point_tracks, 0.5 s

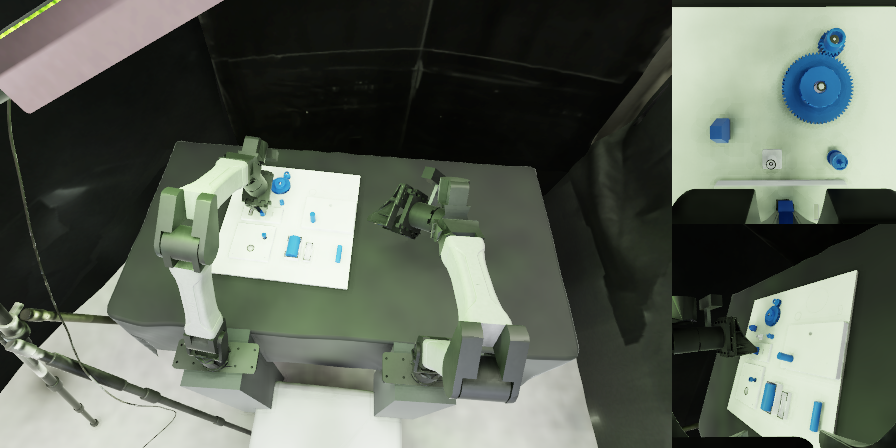R 104 -2 879, -65 -25 71, 66 28 70, 60. L -214 -40 1071, 4 20 98, 99 12 -6, 10. Camera 932, 1 -52 -86
0: (420.7, 236.9, 0.793)
1: (369.5, 218.2, 0.851)
2: (388.9, 227.5, 0.907)
10: (251.3, 199.4, 0.954)
11: (267.1, 211.0, 1.071)
12: (257.1, 209.8, 1.072)

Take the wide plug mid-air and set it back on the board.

0: (415.3, 240.9, 0.802)
1: (364.4, 217.3, 0.844)
2: (379.8, 227.6, 0.907)
10: (249.9, 187.1, 0.904)
11: (267.6, 201.3, 1.019)
12: (260.6, 201.1, 1.021)
